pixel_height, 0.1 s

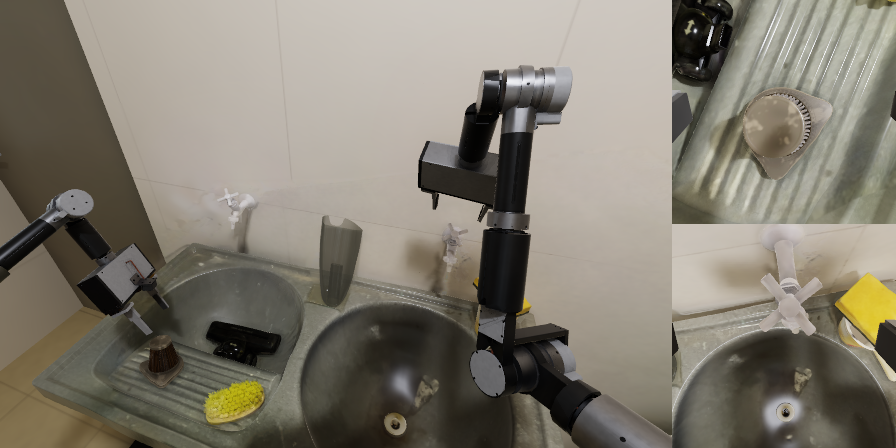R 244 340 549, 20 86 46, 89 4 -46, 82. L -425 596 497, 41 89 -16, 8 -22 -97, 82. Base. Camera 704, 0 56 83, 100 0 0

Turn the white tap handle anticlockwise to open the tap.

R457225320500508503500 L155316109500500500501 B500500500
